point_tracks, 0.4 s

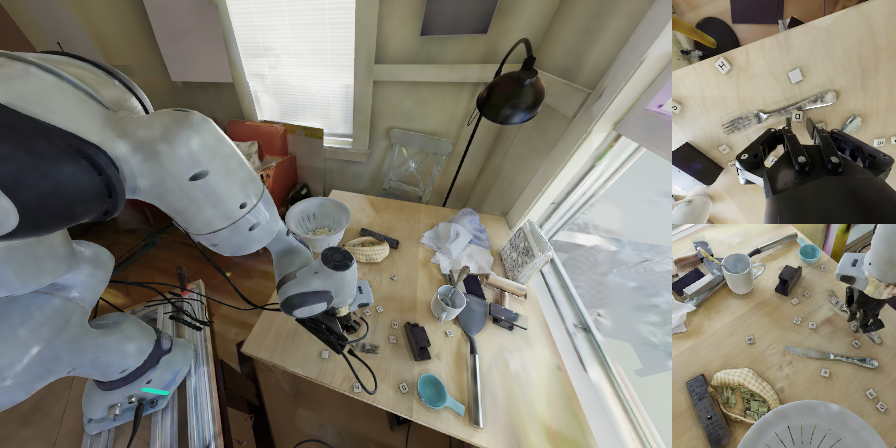R 7 321 659, 2 73 68, -82 -37 43, 33. Camera 709, -2 -73 -68
0: (337.9, 308.9, 0.578)
1: (345.6, 331.7, 0.648)
2: (331.5, 321.8, 0.671)

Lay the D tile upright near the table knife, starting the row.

0: (338.1, 310.6, 0.585)
1: (345.4, 333.1, 0.655)
2: (331.6, 323.2, 0.677)
